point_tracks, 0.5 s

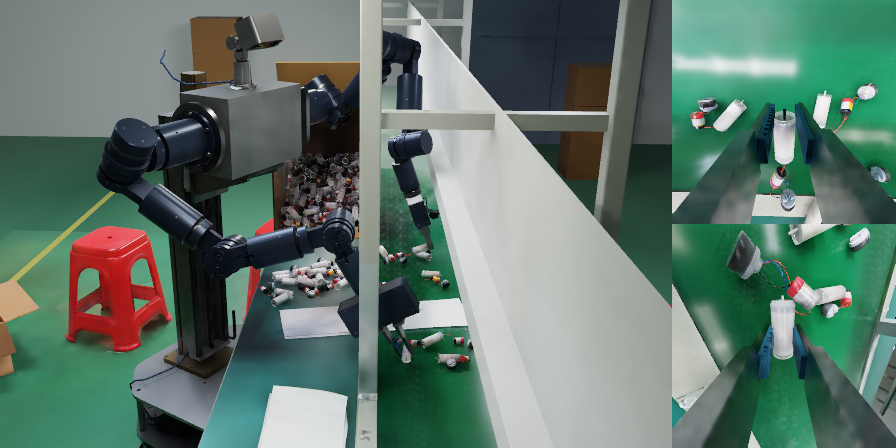R 153 280 1572, 50 82 28, 85 -40 -33, 17. L 272 57 2066, 34 89 31, 0 33 -94, 19. Camera 842, 0 -94 -34
0: (379.0, 307.9, 1.538)
1: (397.5, 353.5, 1.578)
2: (412.6, 347.6, 1.566)
10: (417.0, 206.8, 2.029)
11: (430.4, 246.1, 2.048)
12: (428.8, 241.3, 2.084)

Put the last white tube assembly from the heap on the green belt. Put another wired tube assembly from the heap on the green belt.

0: (378.9, 311.2, 1.540)
1: (400.4, 355.6, 1.577)
2: (409.8, 351.9, 1.570)
10: (417.0, 209.3, 2.031)
11: (430.0, 247.7, 2.057)
12: (429.0, 244.6, 2.081)
